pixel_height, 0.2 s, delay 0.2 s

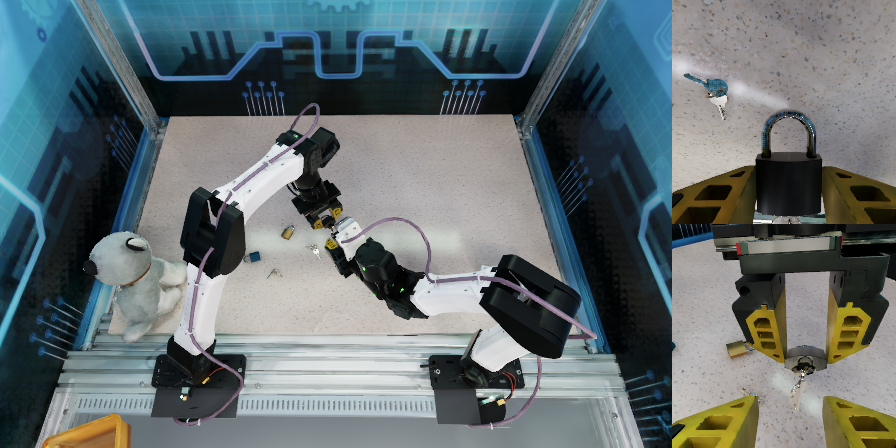R -3 824 449, -52 33 79, 80 -12 58, 30. L -30 847 512, 27 95 -13, 84 -17 52, 31. Camera 949, -1 86 51, 100 1 0

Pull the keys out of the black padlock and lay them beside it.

R336236125501503500501 L324220099501497507469
